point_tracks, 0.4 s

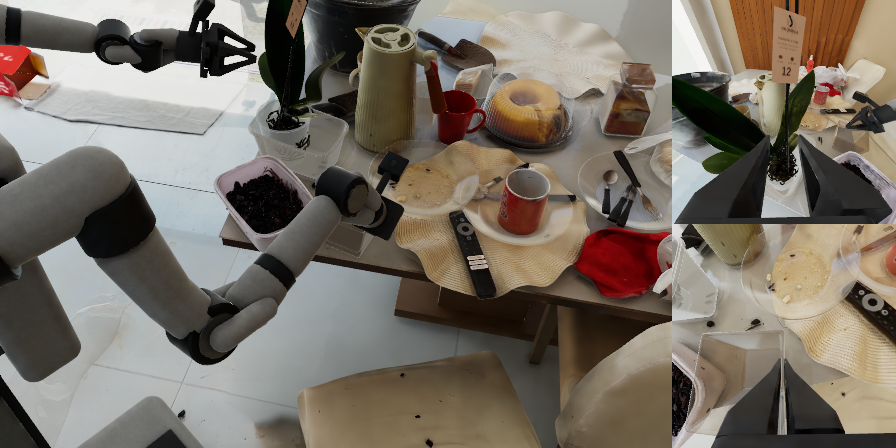R 74 -13 1259, 17 10 98, 87 45 -20, 3. L -162 -322 1279, 97 4 24, 13 73 -67, 34. Camera 990, 0 -68 -73
0: (367.9, 209.3, 1.141)
1: (370.7, 214.4, 1.261)
2: (381.8, 220.0, 1.256)
10: (184.5, 46.4, 1.251)
11: (250.4, 61.3, 1.261)
12: (249.0, 45.1, 1.297)

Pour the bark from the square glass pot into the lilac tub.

0: (366.4, 208.8, 1.146)
1: (368.9, 213.2, 1.266)
2: (378.4, 218.0, 1.262)
10: (193.5, 48.3, 1.255)
11: (259.3, 62.9, 1.266)
12: (257.3, 46.7, 1.303)
